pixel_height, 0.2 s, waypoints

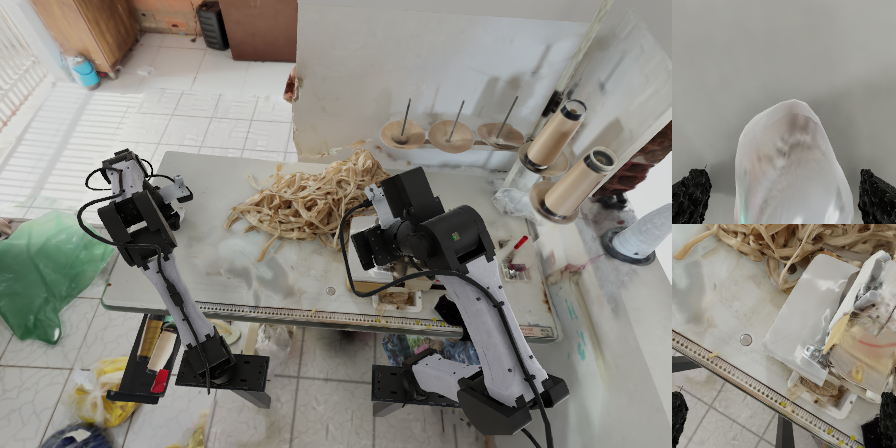R 102 610 342, -22 87 45, 90 0 44, 94. L -466 912 572, 11 99 6, 62 -2 -78, 75. Camera 926, 2 85 52, 100 -3 0

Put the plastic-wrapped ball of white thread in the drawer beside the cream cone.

R380240317500501500501 L170218020501500500501
